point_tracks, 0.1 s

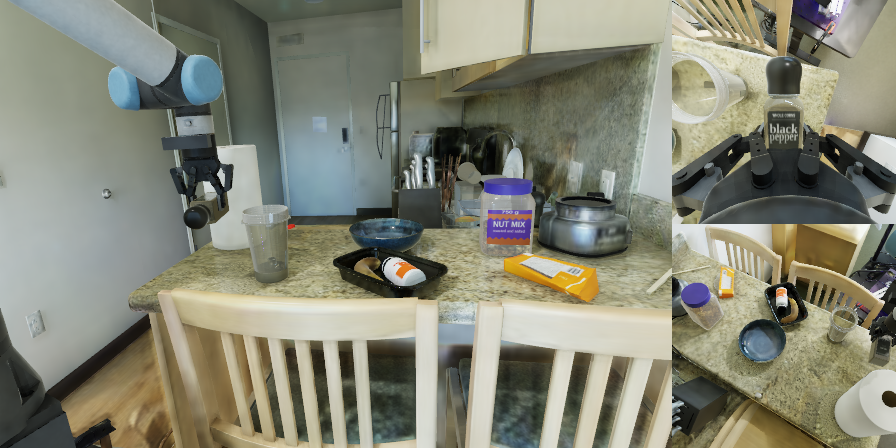R -293 -45 872, 6 96 27, -100 6 0, 49. Camera 331, -6 -96 -26
0: (199.4, 151.2, 0.840)
1: (222.6, 203.4, 0.872)
2: (192.6, 205.3, 0.872)

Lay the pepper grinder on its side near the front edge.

0: (201.8, 161.8, 0.846)
1: (216.0, 213.9, 0.878)
2: (203.5, 214.6, 0.878)
